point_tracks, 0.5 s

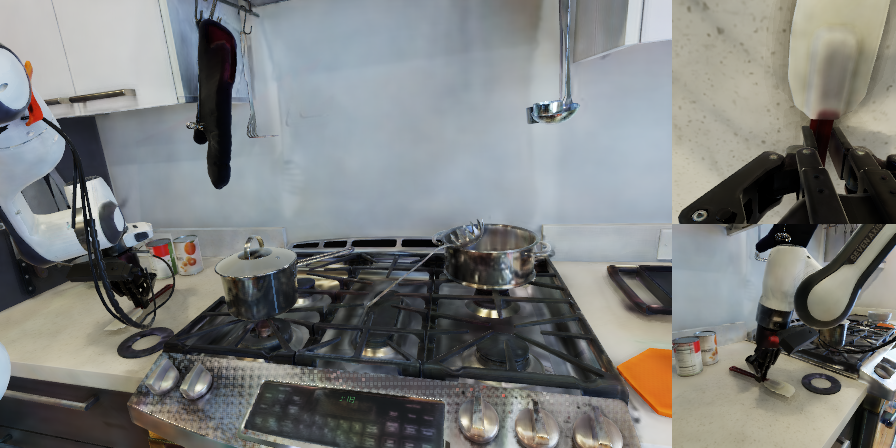R -498 202 1016, 13 86 49, -99 6 16, 17. Camera 438, -10 -96 -26
0: (123.2, 265.0, 0.957)
1: (148.4, 302.6, 1.013)
2: (135.3, 303.0, 1.019)

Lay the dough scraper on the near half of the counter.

0: (123.0, 267.0, 0.964)
1: (145.0, 304.1, 1.023)
2: (137.9, 304.3, 1.026)
